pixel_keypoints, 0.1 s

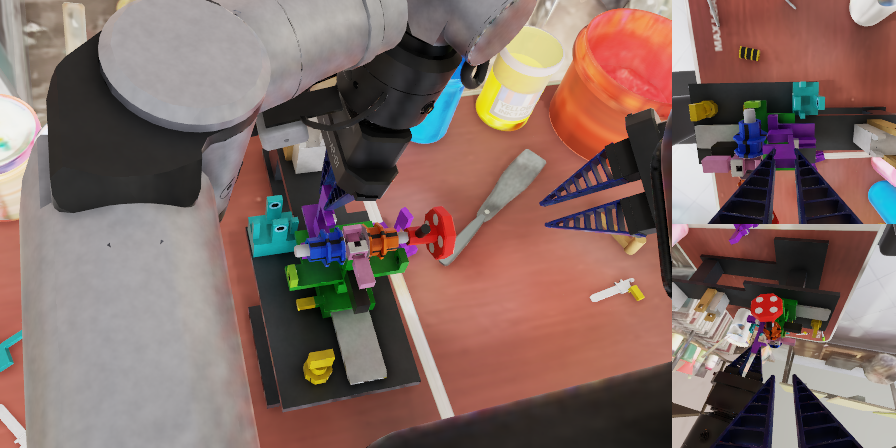R 207 -11 632, -77 29 57, 16 95 -27, 19. L -10 -30 711, -37 55 75, -24 -84 50, 20. Camera 856, 14 -53 -83

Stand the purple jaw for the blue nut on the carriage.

R849420500711451501723516499 L539353499490453492494476506
